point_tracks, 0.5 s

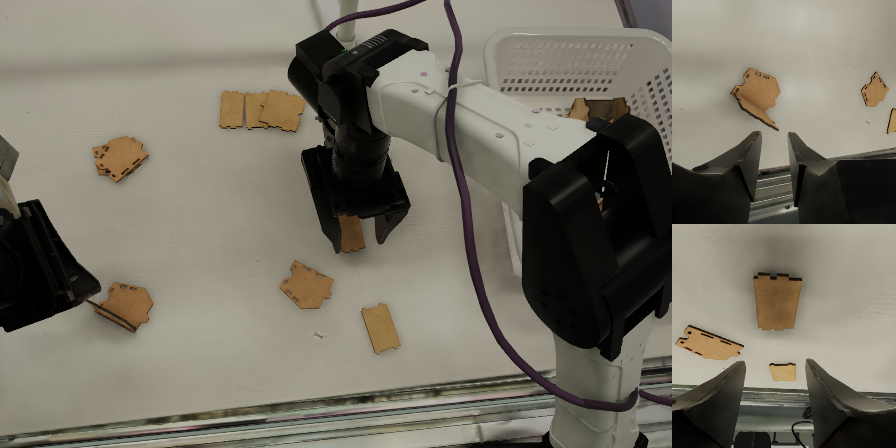R 25 14 725, -7 48 87, 96 -19 19, 51. L -258 61 596, 13 -15 98, 93 -33 -18, 21. Camera 719, 9 -37 -93
0: (368.8, 181.8, 0.620)
1: (328.7, 241.1, 0.719)
2: (384.5, 229.7, 0.732)
10: (-7.6, 322.5, 0.478)
11: (94.0, 278.2, 0.592)
12: (58.6, 291.3, 0.600)

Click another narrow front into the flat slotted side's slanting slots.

0: (363.3, 158.8, 0.628)
1: (322.8, 210.5, 0.733)
2: (378.9, 202.4, 0.743)
10: (-4.9, 324.2, 0.485)
11: (101.3, 275.9, 0.595)
12: (65.9, 283.1, 0.604)
